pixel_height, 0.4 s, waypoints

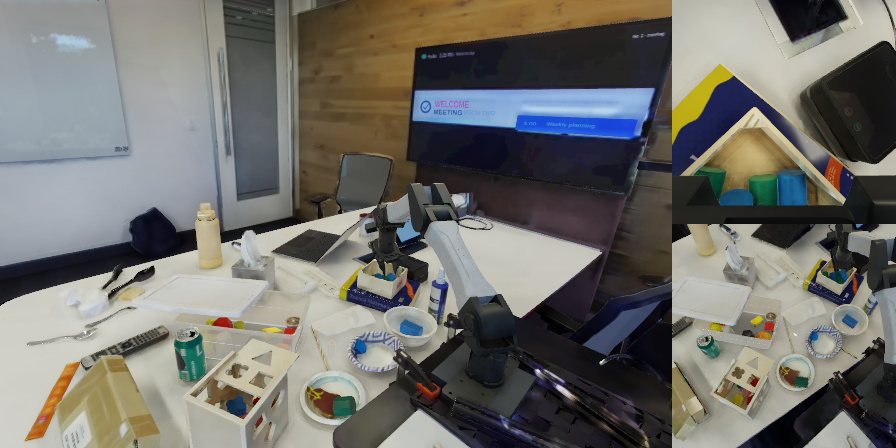R 208 552 1072, 9 87 48, 96 -21 20, 36. Camera 649, 1 33 94, 100 -3 0

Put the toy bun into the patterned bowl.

R390254167501500501501
